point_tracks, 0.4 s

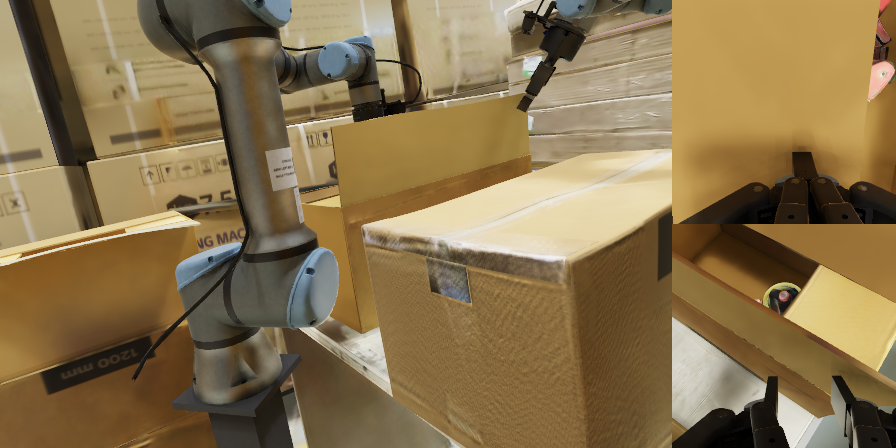R 418 -262 986, -38 82 42, 41 -26 88, 39. L 104 -120 1097, 18 96 20, 55 7 -83, 1. Camera 389, -18 -96 -20
0: (555.7, 52.7, 0.935)
1: (523.4, 106.3, 0.960)
2: (524.3, 105.6, 1.012)
10: (370.1, 126.5, 1.073)
11: (380.9, 175.3, 1.089)
12: (375.6, 175.4, 1.106)

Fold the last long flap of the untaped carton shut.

0: (501.3, 71.1, 1.008)
1: (478.4, 123.5, 1.039)
2: (485.7, 121.3, 1.085)
10: (370.2, 126.6, 1.074)
11: (380.8, 175.4, 1.089)
12: (375.8, 175.5, 1.106)
